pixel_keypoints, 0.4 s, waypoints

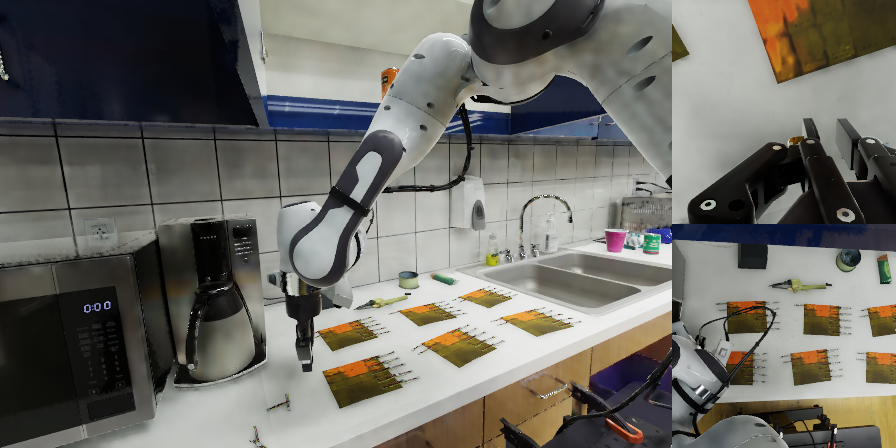R -62 300 589, 5 99 14, 3 14 -99, 20. Camera 424, -5 -99 -13

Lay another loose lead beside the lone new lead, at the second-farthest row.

R423659376427738373430755382
